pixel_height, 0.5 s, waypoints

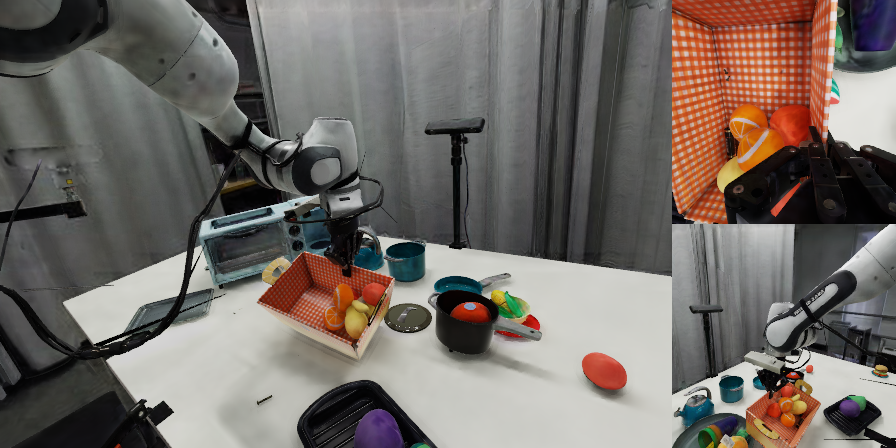R -25 340 669, -5 99 11, 59 -6 81, 7. Camera 471, -5 31 95, 99 15 0

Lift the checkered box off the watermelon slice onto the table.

R350260158478500506493
